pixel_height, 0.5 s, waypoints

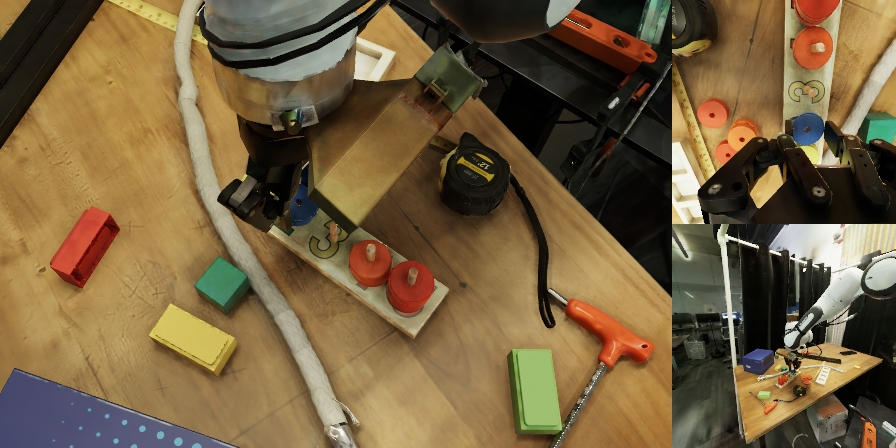R -34 501 277, 0 100 0, -61 0 -79, 35. Camera 546, 0 89 45, 100 0 0

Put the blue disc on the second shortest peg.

R300209027499500499489
